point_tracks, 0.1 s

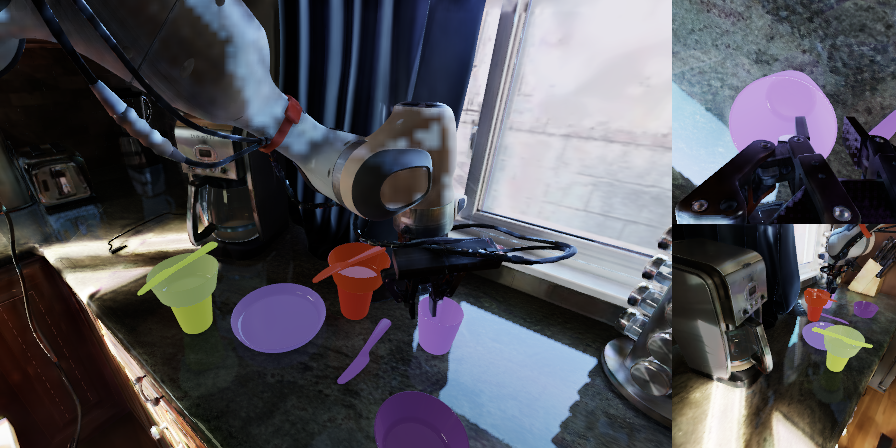R 152 150 579, 12 88 46, -99 12 3, 32. Camera 487, 0 -88 -47
0: (422.2, 252.3, 0.523)
1: (437.0, 307.7, 0.578)
2: (407.5, 311.1, 0.580)

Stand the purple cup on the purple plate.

0: (419.5, 256.1, 0.523)
1: (434.6, 310.9, 0.578)
2: (405.2, 314.3, 0.580)
